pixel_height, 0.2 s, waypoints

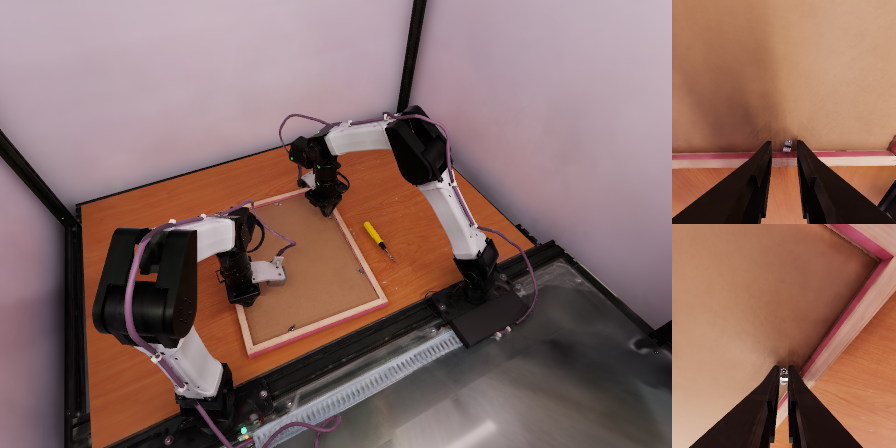R -27 757 694, 0 100 0, 70 0 71, 7. L -208 752 420, -1 100 -1, 35 0 -94, 24. Camera 782, 0 76 65, 100 0 0

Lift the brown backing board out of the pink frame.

R328213024500500499493 L247302022499501500501
